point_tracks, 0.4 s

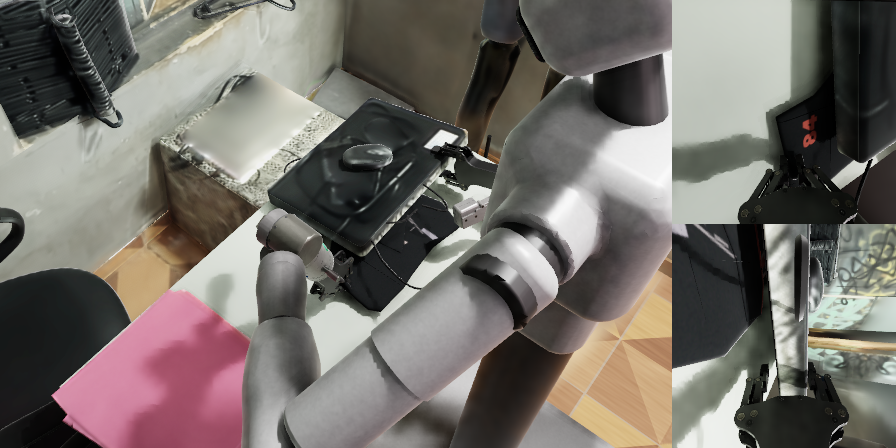R 203 -122 1307, -76 -29 58, -21 -73 -65, 47. L 10 104 1166, 30 31 90, 62 -78 7, 10. Camera 1002, 0 -62 -78
0: (494.3, 177.2, 1.237)
1: (441.2, 175.1, 1.329)
2: (437.4, 147.9, 1.285)
10: (319.9, 266.1, 1.058)
11: (347.1, 276.9, 1.167)
12: (336.6, 290.4, 1.165)

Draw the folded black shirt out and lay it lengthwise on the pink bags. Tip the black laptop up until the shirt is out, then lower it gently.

0: (494.3, 174.6, 1.233)
1: (439.9, 166.5, 1.315)
2: (438.1, 146.4, 1.281)
10: (320.0, 263.5, 1.053)
11: (345.3, 276.7, 1.162)
12: (338.3, 285.8, 1.161)
